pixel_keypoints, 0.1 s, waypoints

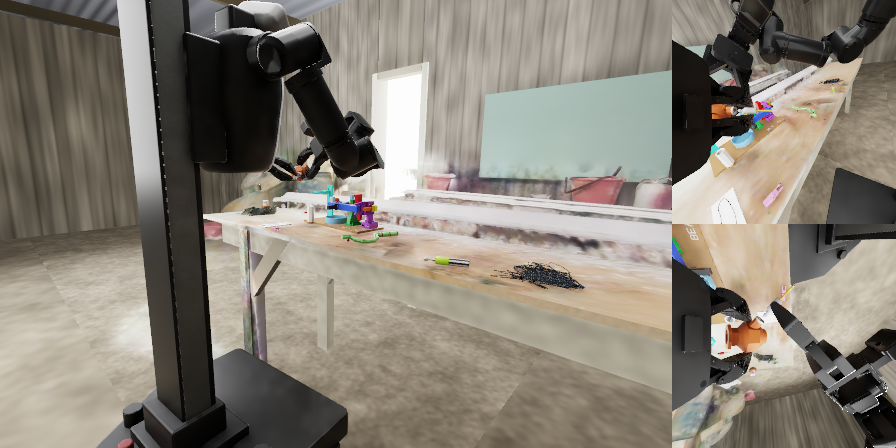R -140 -197 1322, -63 58 52, -35 -81 48, 58. L -155 -175 1246, 86 51 0, -46 79 40, 13. Camera 258, 0 -98 -18

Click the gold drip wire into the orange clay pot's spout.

R483393499466434502462416497 L431403502457432500460425505
